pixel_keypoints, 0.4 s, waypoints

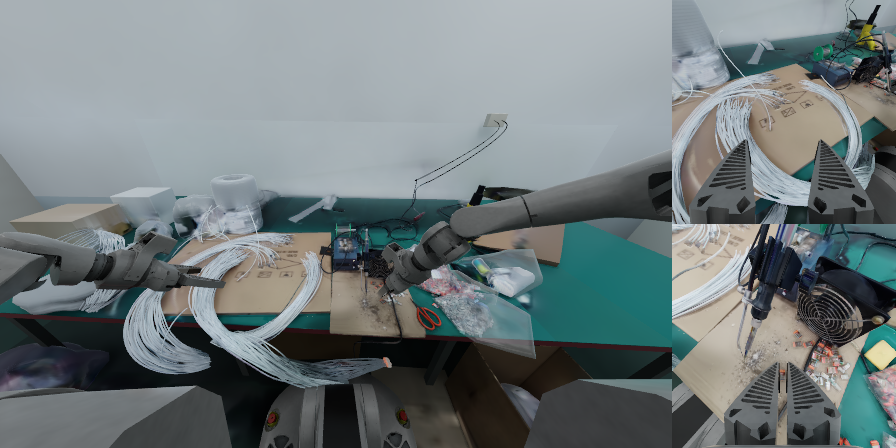R 169 253 683, -24 63 74, 83 -25 49, 12. L -409 172 607, 34 34 88, 88 23 -42, 119. Base. Camera 586, 1 -88 -47

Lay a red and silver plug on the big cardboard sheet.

R561585504541608501549601508 L333573500388591500362568500 B500500500
